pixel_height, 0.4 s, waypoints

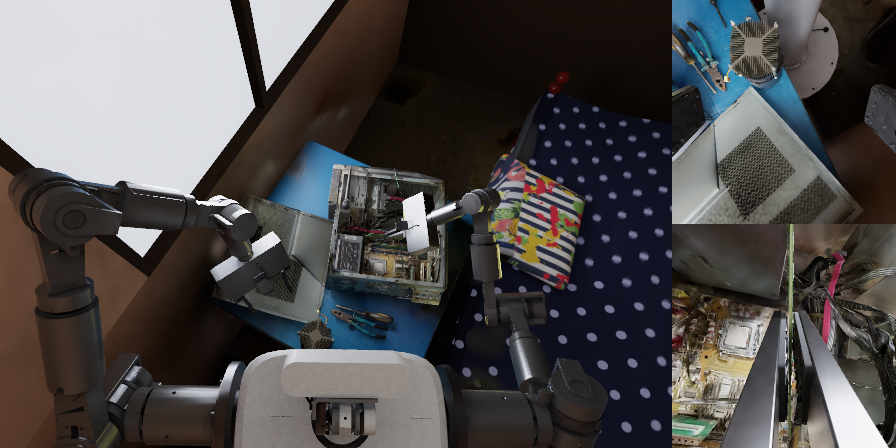R 193 1172 508, -56 82 6, -5 -11 99, 3. L -145 1006 260, 24 91 -33, -81 0 -59, 94. Camera 1339, 2 91 42, 100 -2 0

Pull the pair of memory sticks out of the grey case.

R388236181515478503497 L271299332500500500500
